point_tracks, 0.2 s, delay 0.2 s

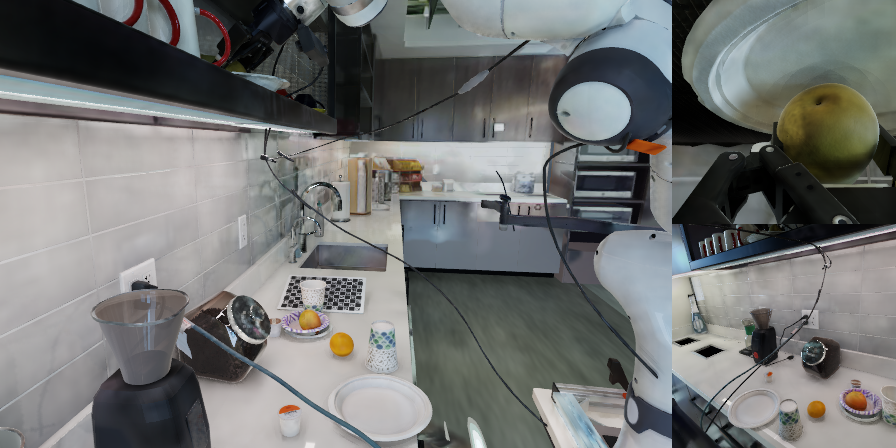R -211 -276 739, -76 60 26, -17 20 -96, 63. Camera 575, 0 -98 -20
0: (267.8, 27.2, 0.708)
1: (230.9, 77.8, 0.779)
2: (210.9, 70.8, 0.699)

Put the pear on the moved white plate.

0: (274.4, 29.6, 0.719)
1: (231.2, 76.0, 0.769)
2: (221.8, 72.3, 0.727)
